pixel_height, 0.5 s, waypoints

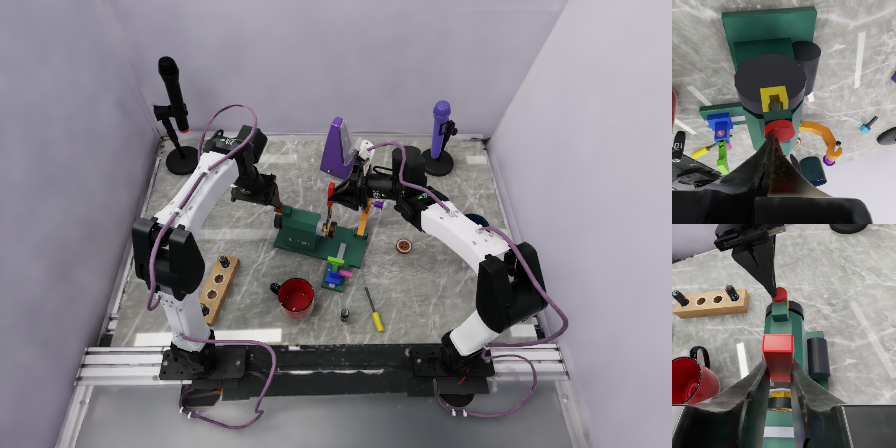R 21 727 511, -96 20 21, 24 14 96, 19. L -133 798 522, 13 98 13, 24 -15 96, 0. Camera 978, 3 86 51, 100 -3 0

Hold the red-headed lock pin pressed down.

R335197239500500500481 L274206173498500502500
